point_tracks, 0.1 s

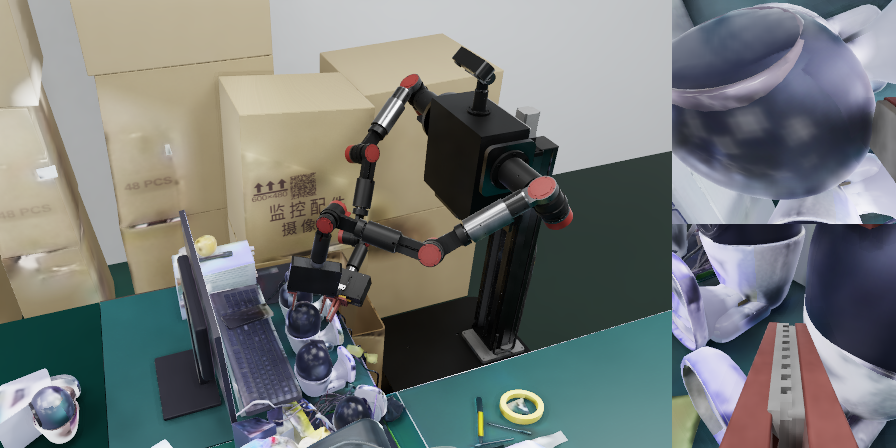R -17 274 1787, -38 77 -51, -91 -23 34, 0. L -82 238 1741, -19 81 55, 98 15 11, 70. Camera 1335, 0 -83 -56
0: (345.4, 283.7, 1.848)
1: (333.2, 318.0, 1.783)
2: (327.0, 316.1, 1.790)
10: (314.6, 274.8, 1.675)
11: (322.9, 308.9, 1.746)
12: (292.0, 304.6, 1.736)

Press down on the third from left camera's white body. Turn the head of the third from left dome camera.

0: (345.4, 283.6, 1.848)
1: (333.8, 318.5, 1.786)
2: (327.5, 316.6, 1.792)
10: (315.8, 276.2, 1.673)
11: (323.3, 313.0, 1.734)
12: (293.9, 302.9, 1.745)
